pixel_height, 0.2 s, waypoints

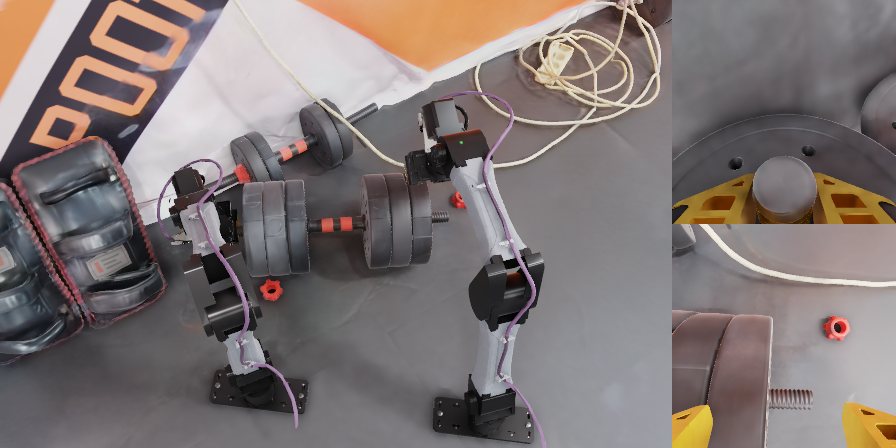R 198 1014 775, -2 87 50, 99 -6 14, 65. L -233 1162 715, 23 90 38, -8 -37 92, 24. Camera 1265, 0 84 53, 100 0 0

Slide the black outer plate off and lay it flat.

R429183241487507496501 L233232103500500500476
